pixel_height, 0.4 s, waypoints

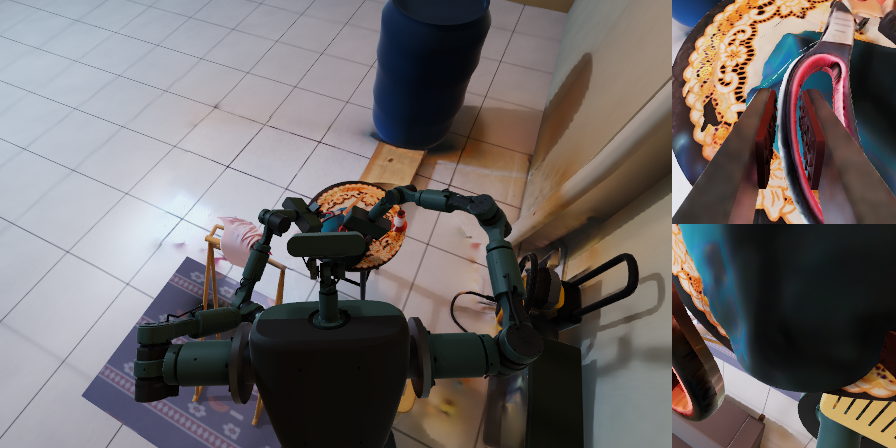R 49 1157 595, -40 91 -2, 90 39 -20, 86. L -76 1129 676, 59 68 43, 59 0 -81, 10. Camera 1241, -2 87 49, 100 2 0

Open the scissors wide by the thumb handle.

R356235084503493500500 L321214112500500500490
